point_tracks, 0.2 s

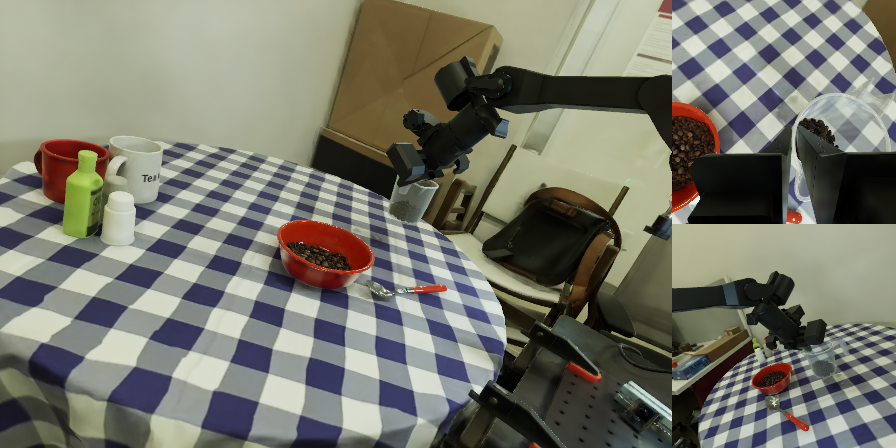R 127 -78 751, -54 47 70, 73 -15 67, 4. Camera 338, 29 -88 -38
0: (451.2, 142.6, 0.668)
1: (399.9, 182.8, 0.743)
2: (407.6, 181.7, 0.759)

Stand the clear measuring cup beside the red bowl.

0: (414.4, 137.4, 0.594)
1: (361.0, 183.4, 0.667)
2: (368.6, 182.2, 0.681)
